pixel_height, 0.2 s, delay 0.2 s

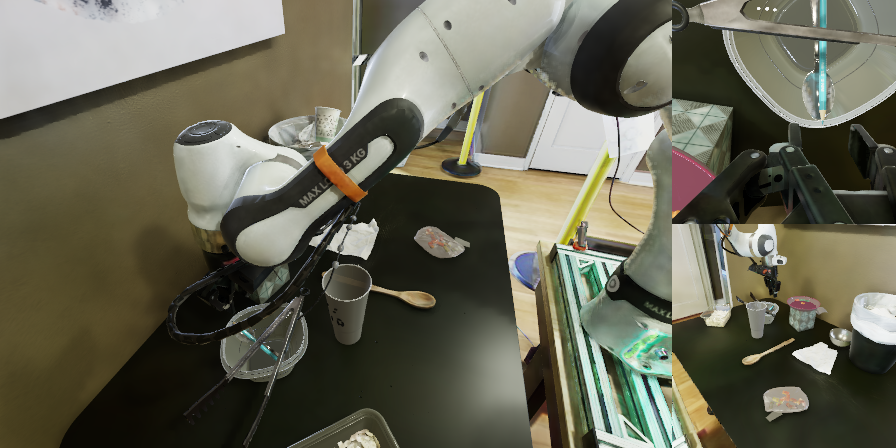R -203 485 414, -10 99 7, -45 2 -89, 40. Camera 645, -1 60 80, 100 2 0

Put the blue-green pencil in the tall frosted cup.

R233309142501501500499
